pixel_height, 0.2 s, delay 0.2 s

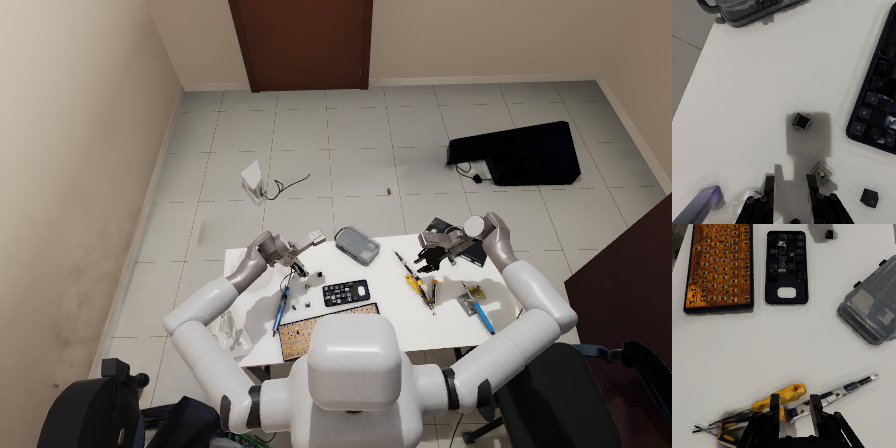R 259 1166 575, -60 79 -10, -16 1 99, 28. L -149 1230 594, 27 95 15, 51 -1 -86, 28. Camera 1296, -2 84 54, 100 2 0

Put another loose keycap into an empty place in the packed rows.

R419266131500500501501 L312270051494526518499
